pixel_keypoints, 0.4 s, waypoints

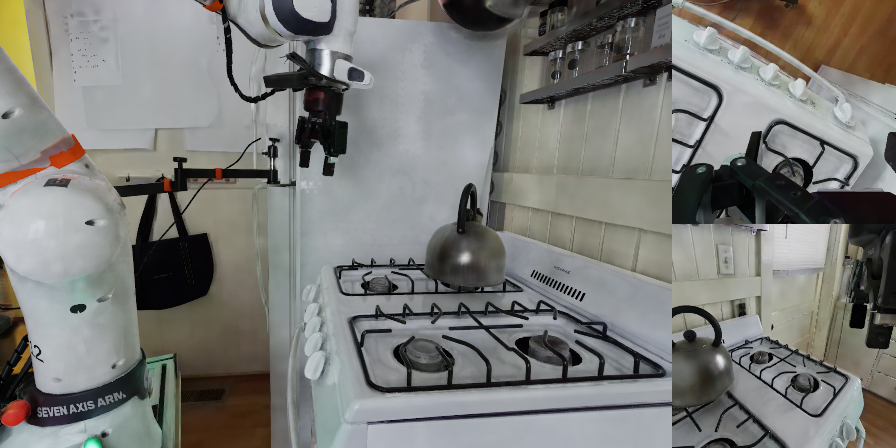R -42 -105 674, -14 95 28, -57 -31 76, 89. Camera 293, 2 -99 -17

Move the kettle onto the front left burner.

R562318576584406586541404562
